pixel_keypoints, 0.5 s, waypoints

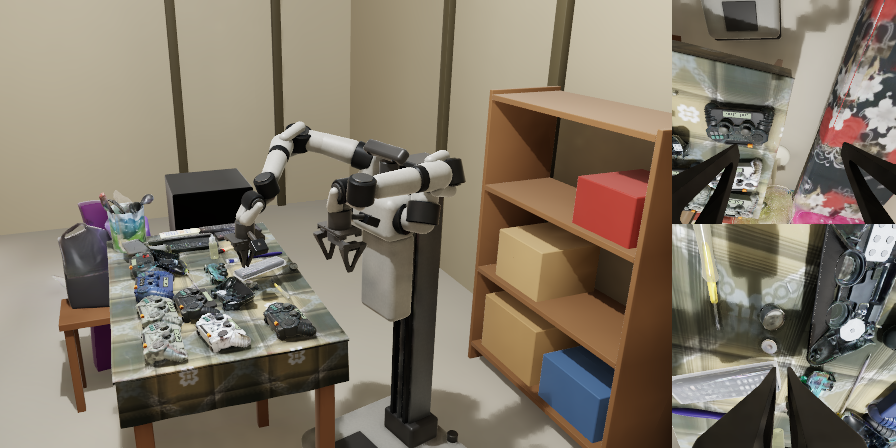R -267 116 1836, -5 92 40, -83 18 -52, 9. L 8 90 1518, 0 94 35, 55 29 -78, 89. Base. Camera 816, 0 -94 -34

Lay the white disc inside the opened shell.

R411509518416564512409566515 B500500500
